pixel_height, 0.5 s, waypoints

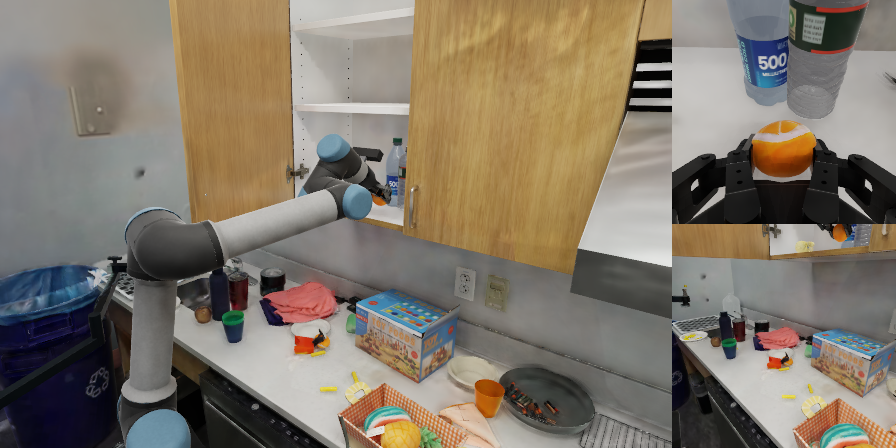R 131 303 1239, 50 60 63, 78 0 -62, 42. Camera 873, 0 30 95, 100 0 0

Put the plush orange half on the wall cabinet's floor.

R384203548500500500460
